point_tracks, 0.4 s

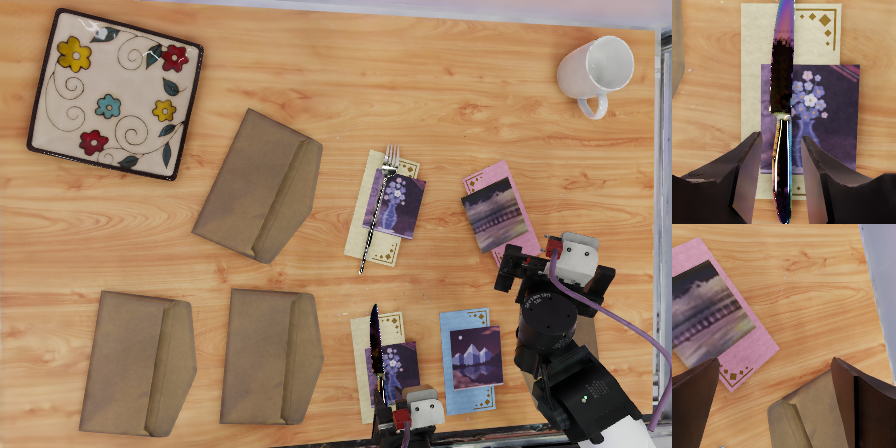R 319 53 792, 35 -74 57, 93 22 -28, 86. L 82 268 838, -21 -72 66, 98 -13 16, 31. Camera 857, 18 2 -98
0: (539.3, 328.7, 0.724)
1: (513.6, 251.4, 0.807)
2: (588.0, 268.7, 0.777)
10: (411.0, 472.5, 0.759)
11: (403.7, 391.0, 0.842)
12: (372.4, 397.0, 0.834)

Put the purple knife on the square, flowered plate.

10: (410.3, 469.6, 0.778)
11: (403.6, 390.0, 0.860)
12: (373.0, 395.7, 0.852)
